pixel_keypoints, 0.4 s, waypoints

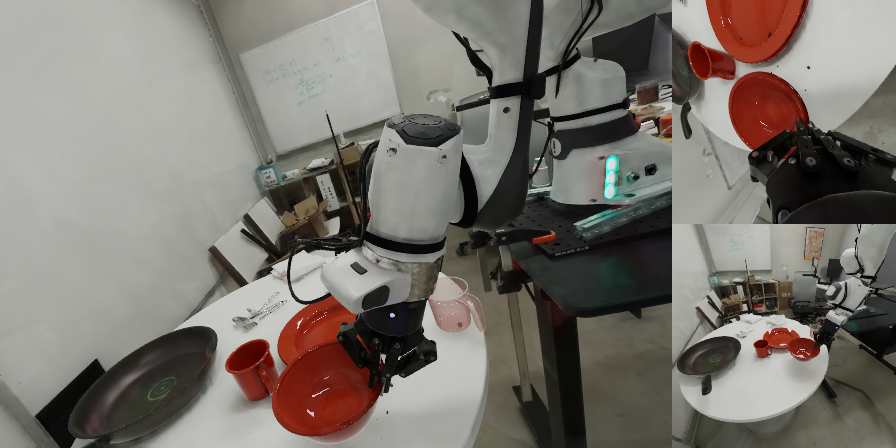R 58 217 440, -7 92 40, 97 15 -18, 4. Camera 455, -31 -90 -30

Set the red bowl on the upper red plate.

R528558820516643789526646793
